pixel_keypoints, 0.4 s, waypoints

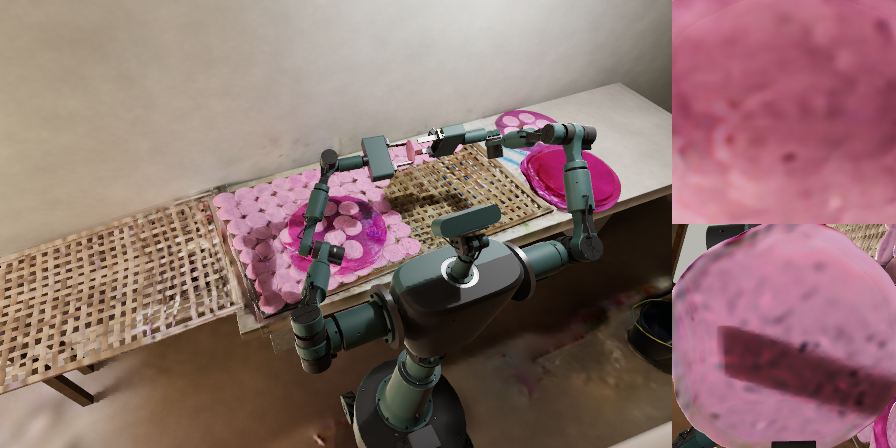R 284 -267 1365, -97 20 -11, -4 31 95, 79. L 244 -245 1359, 97 -20 12, -22 -93 29, 66. Camera 1182, 0 -65 -76

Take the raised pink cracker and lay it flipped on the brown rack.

R607384493578382490571405498 L537404500567380499574409501
